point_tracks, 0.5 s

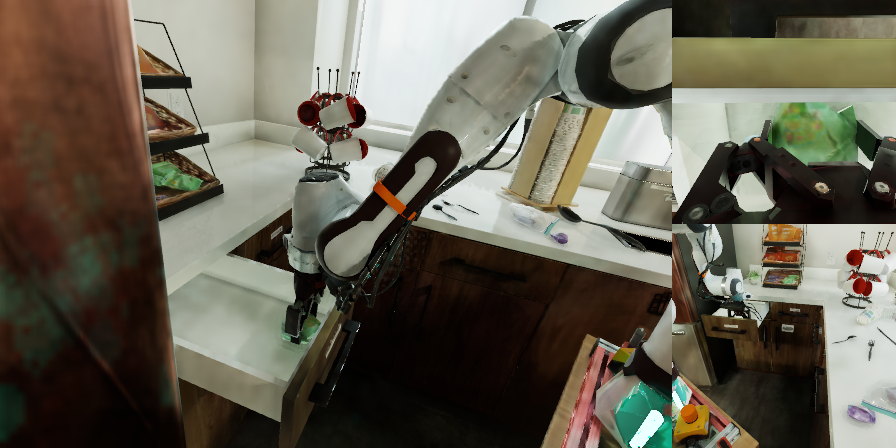R -69 228 700, -11 90 41, -33 36 -88, 83. Camera 389, 12 -90 -42
0: (308.7, 283.0, 0.650)
1: (313.5, 314.4, 0.745)
2: (293.9, 344.9, 0.655)

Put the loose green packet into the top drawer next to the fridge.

0: (303.4, 285.9, 0.659)
1: (309.2, 315.5, 0.756)
2: (288.2, 347.7, 0.662)
